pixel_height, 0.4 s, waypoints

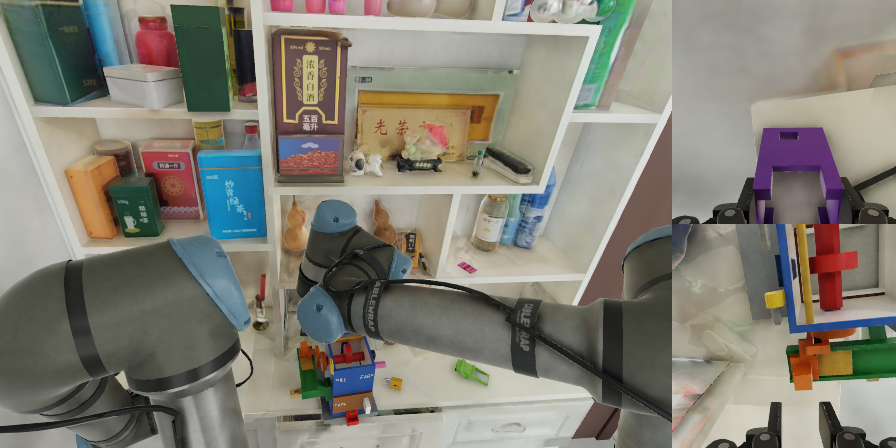R -48 602 588, -17 98 9, 8 10 -99, 28. L -455 787 518, -65 76 6, 8 0 100, 54. Camera 817, 2 50 87, 100 -3 0

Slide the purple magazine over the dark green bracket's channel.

R307320232502502505501 L128402030500500500460
